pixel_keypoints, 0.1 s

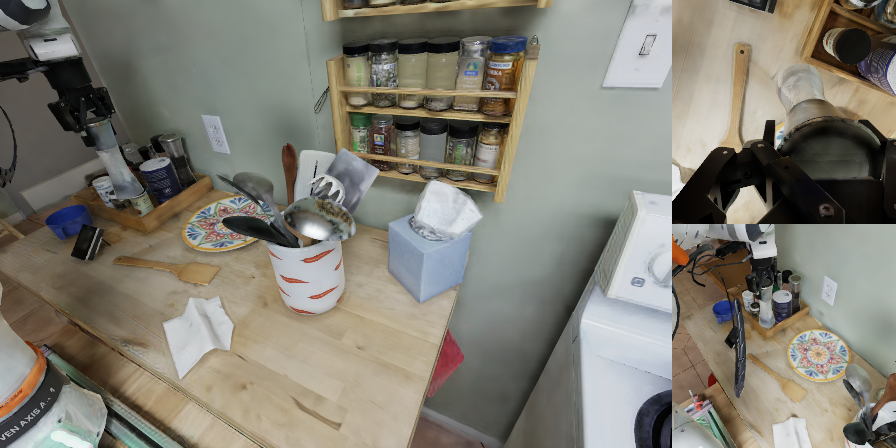R -546 -199 762, 10 82 57, 11 -57 81, 65. Camera 530, -9 -80 -59

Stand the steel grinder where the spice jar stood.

R262323536283404559294393514
